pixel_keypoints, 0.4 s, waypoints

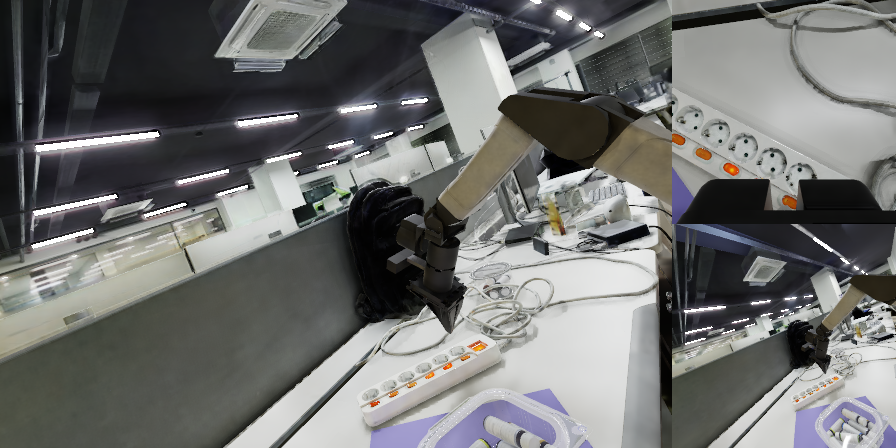R 236 216 705, 1 88 48, 75 -32 58, 0. Camera 429, -38 -93 -5

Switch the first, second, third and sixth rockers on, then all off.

R625608511616679506621672505
